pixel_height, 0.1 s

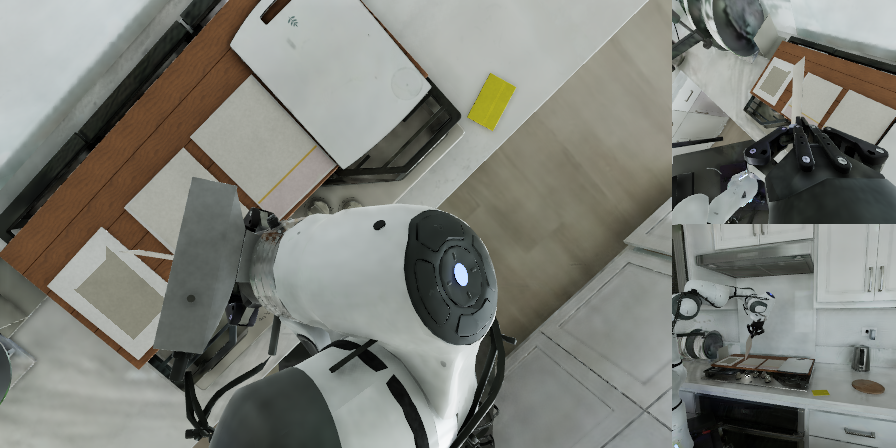R -115 469 -125, -55 81 -20, 16 34 93, 2. Camera 759, 4 99 -16, 100 -4 0

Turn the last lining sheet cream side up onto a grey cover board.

R201274290481506497498
